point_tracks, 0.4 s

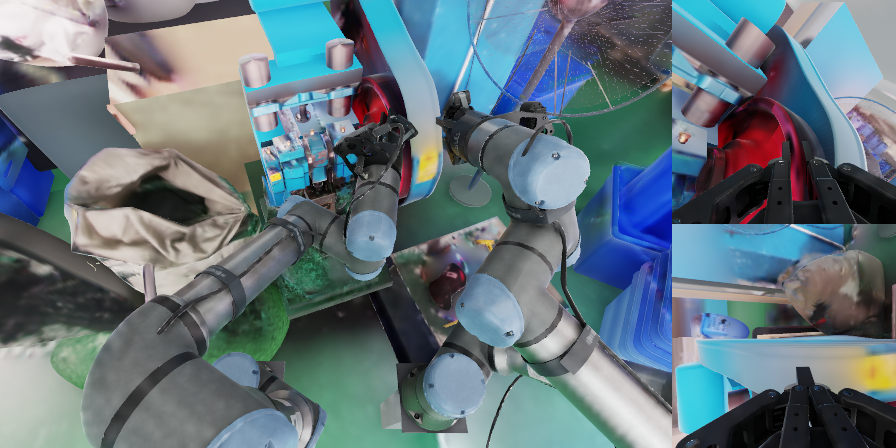R 204 -196 665, -13 -46 88, 16 86 48, 0. L 108 -219 717, 18 -81 56, 75 -26 -60, 13. Camera 1055, 1 -54 -84
0: (473.2, 136.0, 0.559)
1: (443.2, 115.3, 0.660)
2: (443.4, 126.0, 0.669)
10: (382.7, 158.2, 0.650)
11: (395.5, 113.4, 0.707)
12: (382.0, 120.4, 0.727)

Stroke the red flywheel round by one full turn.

0: (473.1, 135.9, 0.559)
1: (443.2, 115.2, 0.660)
2: (443.3, 125.9, 0.669)
10: (384.5, 173.7, 0.665)
11: (398.4, 124.9, 0.712)
12: (384.7, 130.0, 0.731)
